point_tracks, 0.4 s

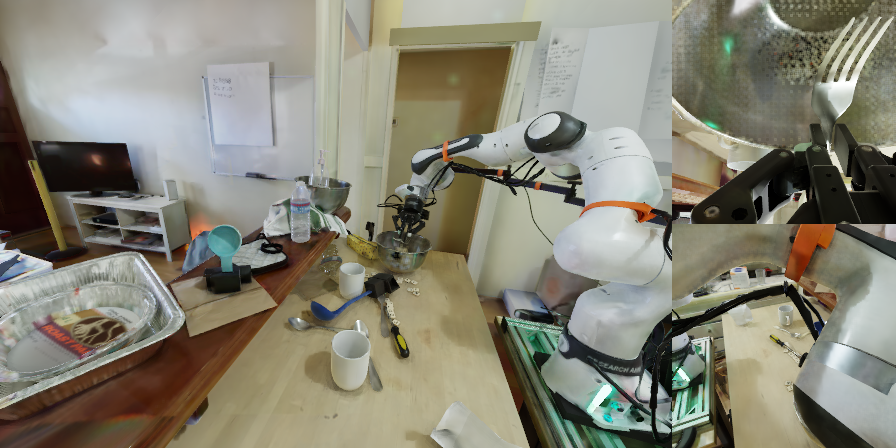R 257 55 1029, -37 86 -34, 88 21 -43, 15. Camera 529, 4 -94 -34
0: (411.5, 211.8, 1.071)
1: (398.4, 237.2, 1.037)
2: (407.4, 239.3, 1.022)

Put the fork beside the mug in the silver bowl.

0: (410.2, 213.2, 1.080)
1: (400.2, 239.2, 1.042)
2: (405.3, 240.3, 1.034)
